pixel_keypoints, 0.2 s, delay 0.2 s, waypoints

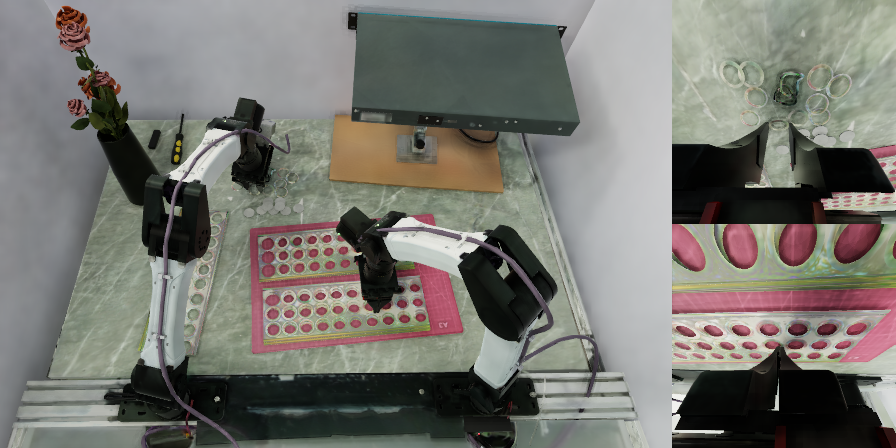R 87 174 984, -1 52 86, 100 -7 6, 0. L -204 -99 1141, 5 18 98, 98 19 -8, 31. Camera 949, 1 -52 -85

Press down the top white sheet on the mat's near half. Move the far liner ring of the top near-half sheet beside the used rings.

R548589502539624501548623501 L408410493433431494409424495
